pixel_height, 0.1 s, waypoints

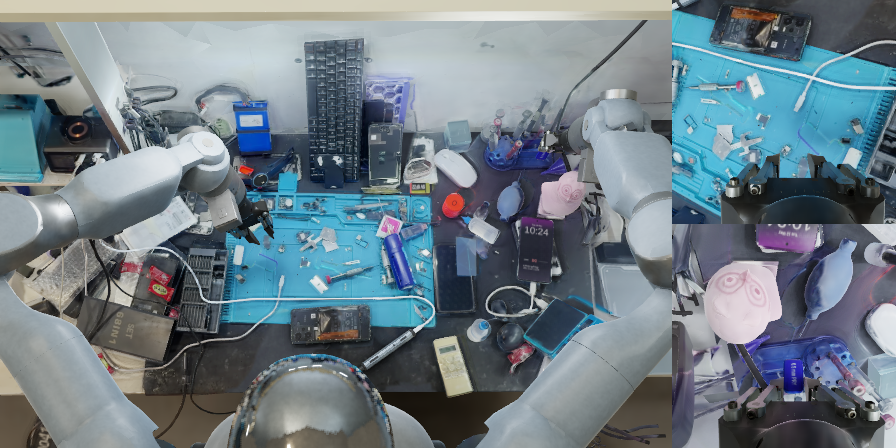R 461 1156 648, -5 93 38, -99 -8 7, 22. L -136 1181 450, 27 96 -9, -92 23 -32, 31. Camera 1269, 1 93 38, 100 -1 0

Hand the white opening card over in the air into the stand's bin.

R547145100500500499489 L255239077502516509499
